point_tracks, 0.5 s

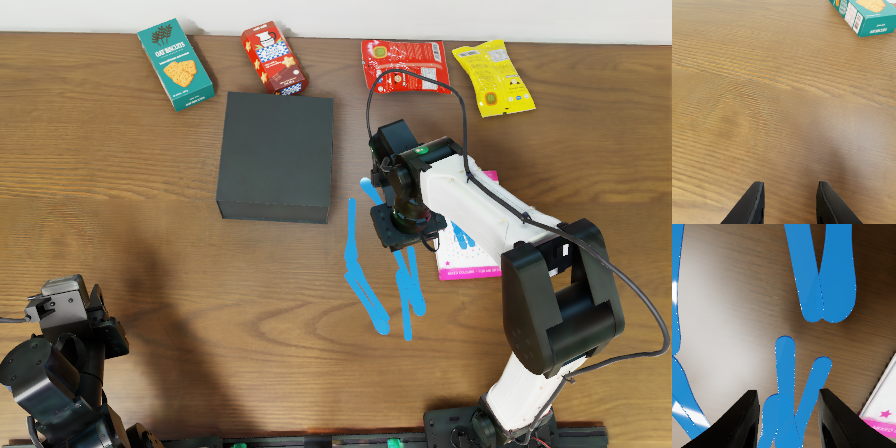R 106 24 928, -4 39 92, 95 -28 16, 29. L -340 98 775, -23 -66 72, 97 -20 13, 25. Camera 924, 7 -34 -94
0: (412.9, 208.5, 0.818)
1: (386.7, 243.2, 0.924)
2: (414.6, 234.5, 0.932)
10: (79.2, 369.2, 0.689)
11: (104.1, 291.9, 0.778)
12: (70.5, 298.9, 0.772)

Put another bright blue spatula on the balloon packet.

0: (411.6, 211.0, 0.810)
1: (384.5, 243.7, 0.918)
2: (412.6, 234.5, 0.926)
10: (79.2, 369.2, 0.689)
11: (104.3, 291.8, 0.778)
12: (70.3, 299.0, 0.772)
